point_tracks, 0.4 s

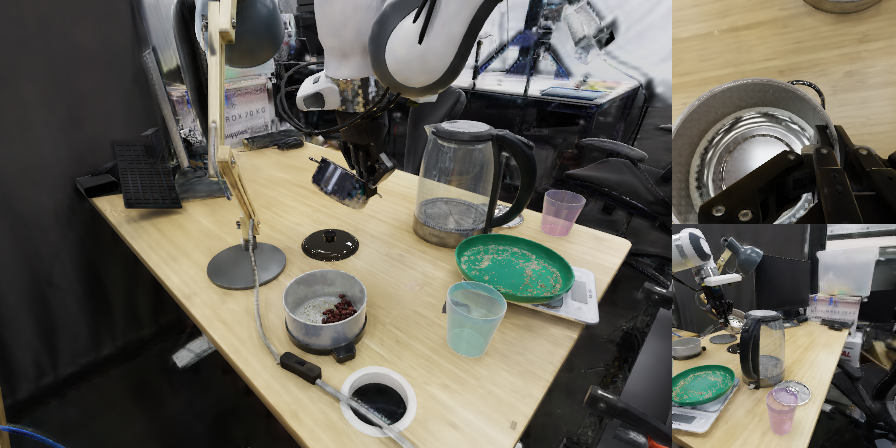R 59 -63 634, 15 70 70, 57 52 -64, 9. Camera 406, -2 -87 -49
0: (363.1, 128.6, 0.550)
1: (364.4, 184.8, 0.644)
2: (374.8, 192.4, 0.625)

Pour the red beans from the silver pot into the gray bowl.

0: (354.8, 146.4, 0.601)
1: (365.6, 189.1, 0.701)
2: (373.1, 193.4, 0.690)
